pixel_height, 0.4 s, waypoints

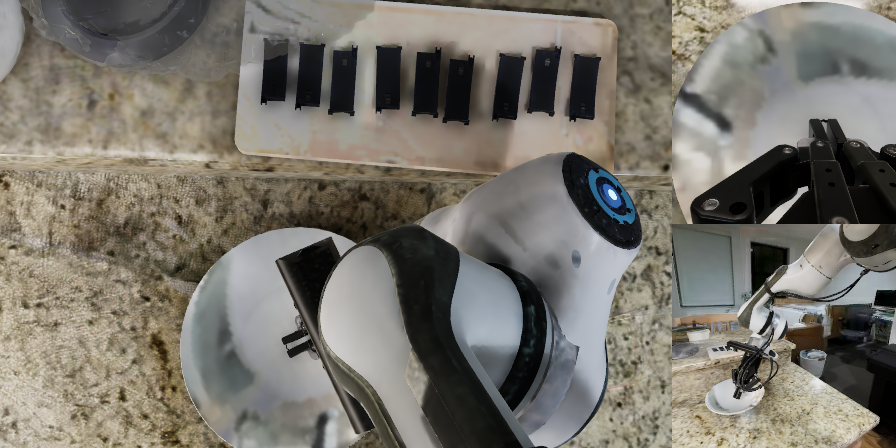R -38 776 -17, -57 78 -27, -44 0 90, 8. Camera 803, -1 99 12, 100 1 0

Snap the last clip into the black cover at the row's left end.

R350333034500500499513
